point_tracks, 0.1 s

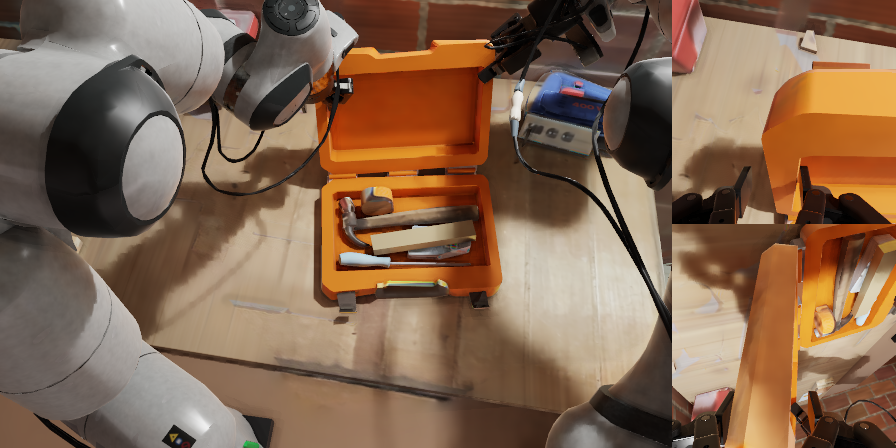R 258 -276 968, -71 50 50, -7 65 -76, 61. L -35 -218 1005, 6 11 99, 100 -5 -5, 43. Camera 915, -8 -52 -85
0: (541.8, 22.3, 0.909)
1: (478.3, 58.8, 0.999)
2: (484.3, 78.8, 0.938)
10: (310.3, 81.8, 0.885)
11: (334.2, 104.5, 1.003)
12: (299.9, 106.6, 1.006)

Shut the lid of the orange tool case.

0: (542.2, 22.2, 0.907)
1: (478.4, 59.0, 0.997)
2: (484.6, 78.9, 0.935)
10: (313.7, 81.2, 0.887)
11: (339.1, 103.7, 1.004)
12: (302.4, 106.0, 1.008)
